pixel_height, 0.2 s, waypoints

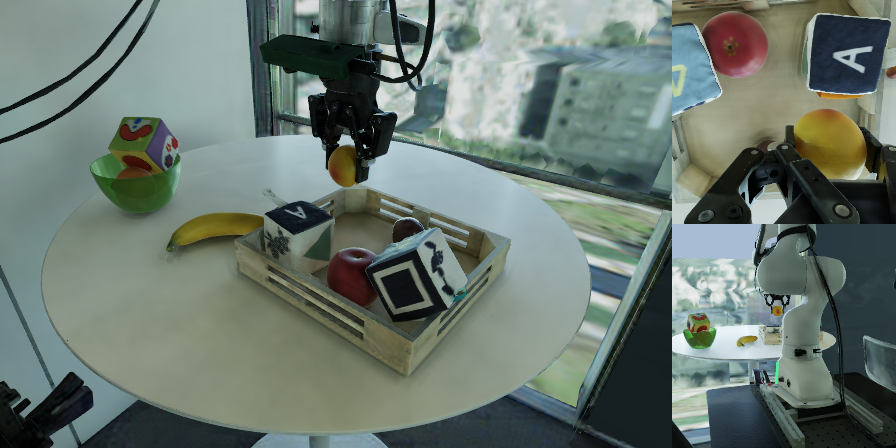R 22 234 566, -1 100 0, -71 -1 70, 55. Camera 382, 1 50 87, 100 -3 0

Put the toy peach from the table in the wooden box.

R355165150501501499460
